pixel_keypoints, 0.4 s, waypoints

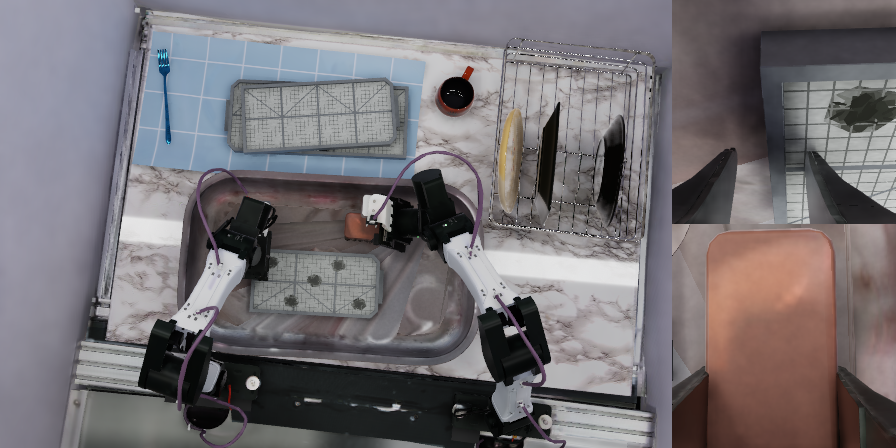R 81 7 1476, -80 3 59, 9 -98 17, 51. L -176 100 1479, 1 9 100, 100 7 -2, 33. Camera 1505, 0 -14 -99

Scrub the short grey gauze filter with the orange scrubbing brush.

R590503445536516449537493445 L409567507432568507404565507
